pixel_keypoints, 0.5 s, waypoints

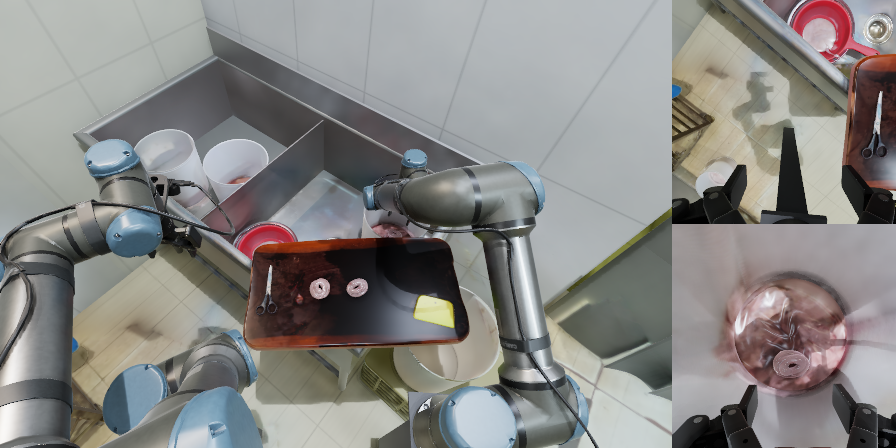R 239 -20 1382, -4 60 80, -84 -46 30, 73. L -374 71 840, -2 56 83, 100 -2 4, 88. Camera 939, 2 -56 -83

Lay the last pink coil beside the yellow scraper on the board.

R565480551571517546549499549 L319502500
